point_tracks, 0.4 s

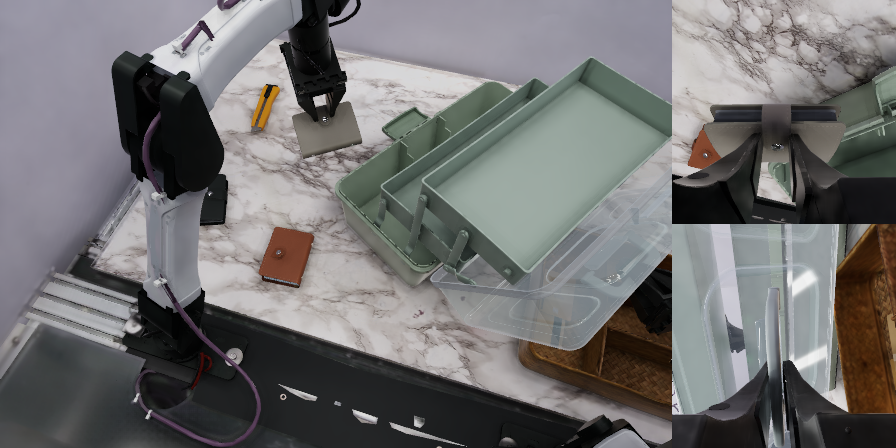R 421 60 616, -18 -74 65, 11 64 76, 7. L -25 -200 740, 2 24 97, 96 -27 4, 19. Camera 714, -1 -52 -85
0: (693.4, 343.9, 0.537)
1: (636.9, 260.8, 0.605)
2: (629.1, 271.8, 0.626)
10: (316.4, 64.8, 0.624)
11: (332.3, 104.0, 0.741)
12: (310.0, 110.0, 0.739)

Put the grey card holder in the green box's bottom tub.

0: (693.4, 343.9, 0.537)
1: (635.8, 262.3, 0.608)
2: (630.1, 270.4, 0.623)
10: (345.9, 68.2, 0.587)
11: (346.1, 98.9, 0.708)
12: (332.8, 109.2, 0.704)
